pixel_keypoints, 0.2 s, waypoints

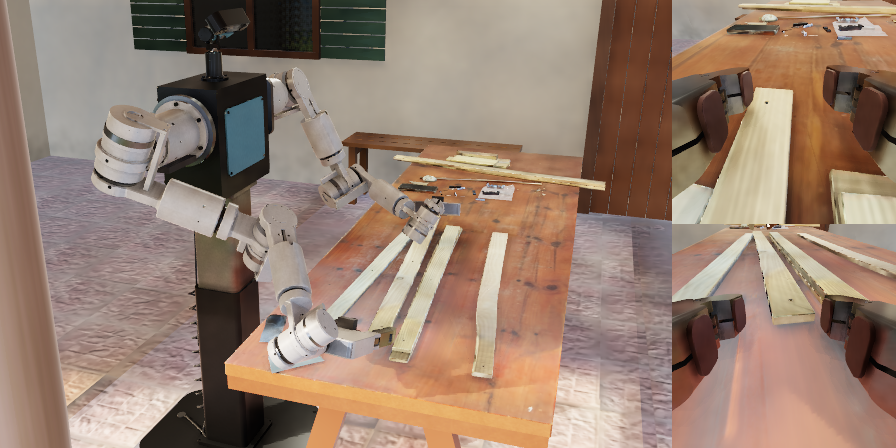R 89 263 1805, 44 3 90, 88 19 -44, 92. L 370 -50 2612, 16 0 99, 98 9 -16, 87. Camera 888, 0 -94 -34

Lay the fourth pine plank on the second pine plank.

R515665500516649499555665501 L601478500615481500588477500
